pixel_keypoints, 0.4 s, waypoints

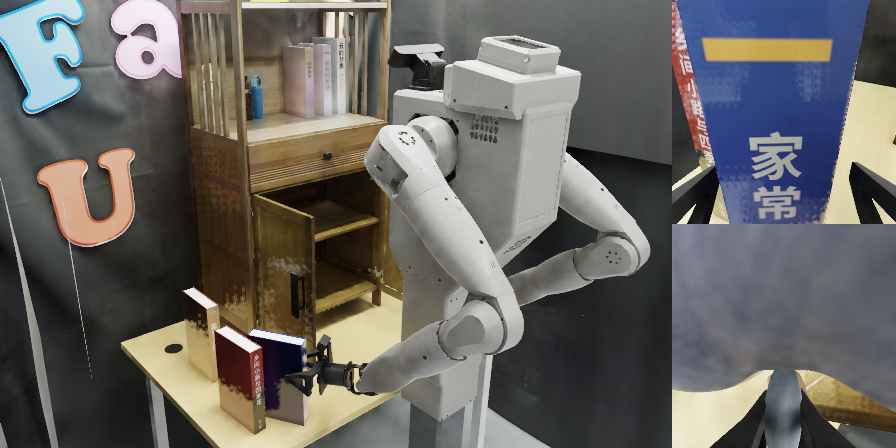R 353 277 1948, -84 27 47, -25 -96 12, 16. L -108 387 1577, -95 -4 32, 32 -34 89, 81. Camera 1067, 0 -94 -34

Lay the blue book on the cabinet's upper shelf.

R627605495594618498592606497 L500732502467709506450742502
